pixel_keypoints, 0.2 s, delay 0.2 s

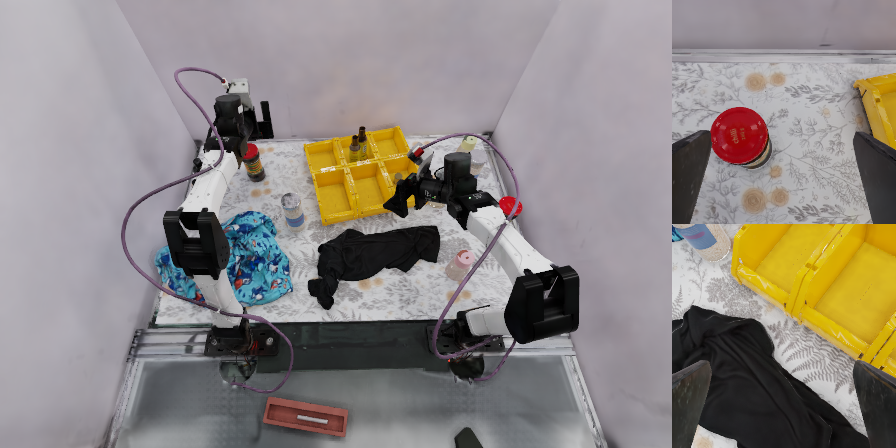R 164 -80 900, -74 -22 64, 63 -56 54, 90. L -247 -291 973, -1 -60 80, 100 -5 -3, 90. Camera 949, -3 -51 -86

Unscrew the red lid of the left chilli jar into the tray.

R593486487545516412545462430 L398388574426382587390384582
